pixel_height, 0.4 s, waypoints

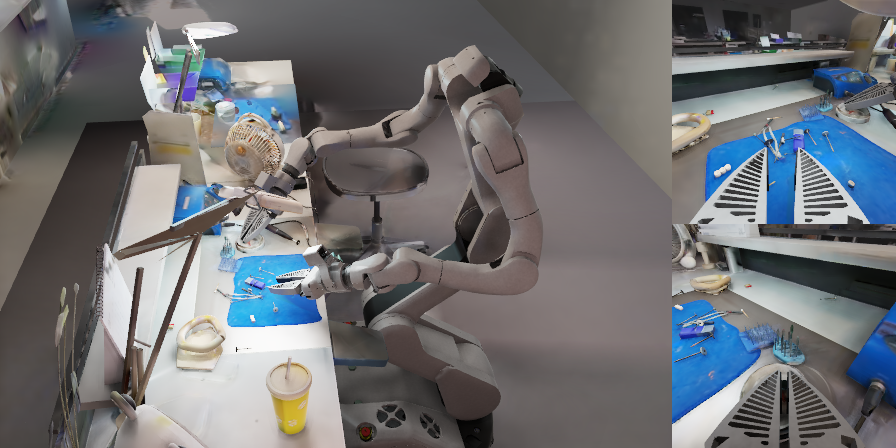R -285 1219 1705, -54 59 -60, -74 0 67, 7. L -163 1180 1428, -81 44 39, 43 -1 90, 35. Camera 1246, 0 56 83, 100 0 0

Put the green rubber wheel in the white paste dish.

R245237027500500500498 L265277049494507492499
